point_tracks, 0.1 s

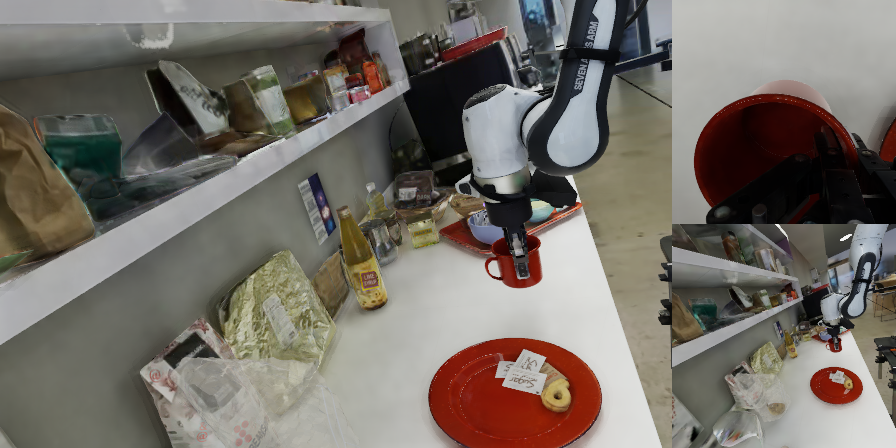R 351 88 812, 34 86 39, -20 47 -86, 7. Camera 552, -32 -90 -30
0: (510.1, 216.0, 0.765)
1: (520.3, 266.7, 0.824)
2: (522.7, 274.7, 0.801)

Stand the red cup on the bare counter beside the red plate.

0: (510.7, 215.7, 0.768)
1: (521.1, 267.5, 0.823)
2: (523.1, 273.4, 0.806)
